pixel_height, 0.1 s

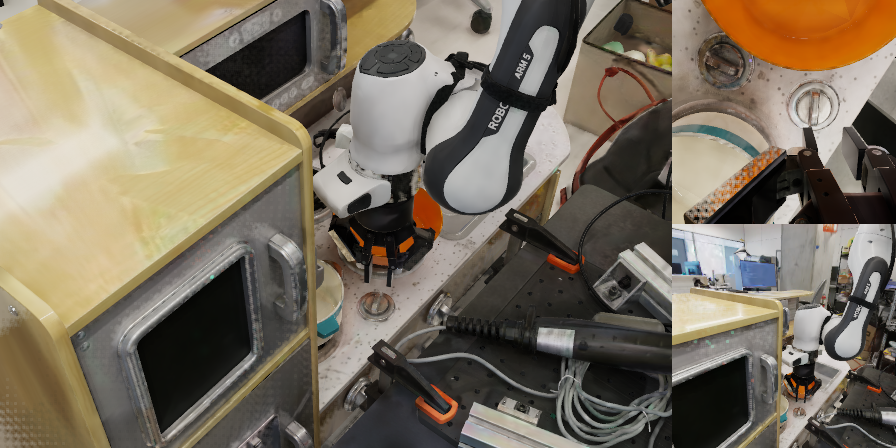R 58 844 737, 0 100 0, 98 0 -21, 26. Camera 991, 0 71 70, 100 0 0

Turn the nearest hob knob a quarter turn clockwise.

R377274142499498501500
